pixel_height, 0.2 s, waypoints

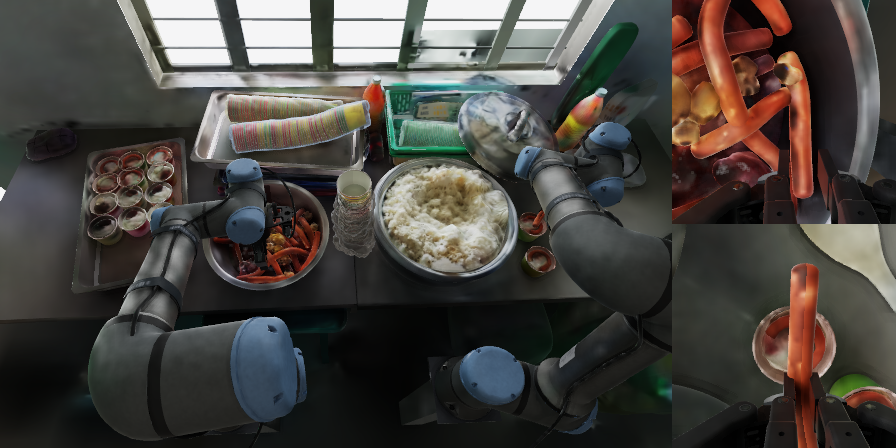R 634 937 617, 0 100 0, 67 0 -74, 11. L -188 951 446, 3 96 -27, 18 -27 -95, 22. Camera 1081, 1 86 52, 100 -1 0

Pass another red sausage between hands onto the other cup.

R539217104500499500489 L265272095500500500499
